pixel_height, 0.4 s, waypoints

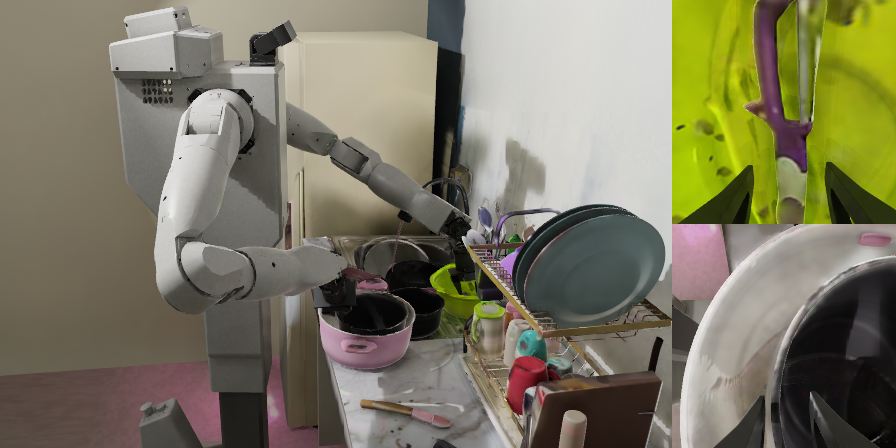R 9 791 1518, 13 81 56, 99 -11 -7, 27. L 399 888 1793, 17 97 -17, -99 17 -2, 44. Base. Head 0 62. Camera 906, 0 34 94, 100 0 0

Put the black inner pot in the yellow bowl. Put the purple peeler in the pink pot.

R340312112500500500501 L470299015500500500501 B500500500
